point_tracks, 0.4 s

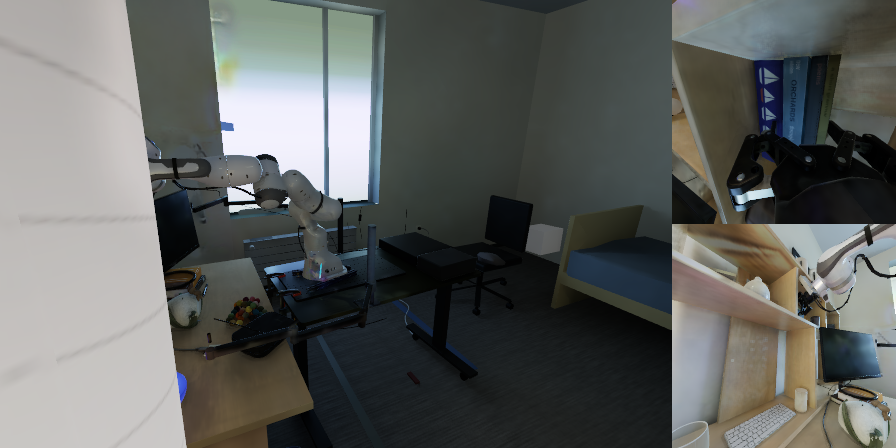R -889 -74 996, -79 57 -20, -44 -78 -45, 88. Camera 784, 0 -96 -29
0: (88.3, 179.4, 1.020)
1: (66.1, 214.0, 1.020)
2: (36.8, 185.9, 0.971)

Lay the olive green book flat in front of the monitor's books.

0: (97.4, 186.0, 1.034)
1: (76.1, 220.3, 1.035)
2: (47.4, 193.3, 0.987)
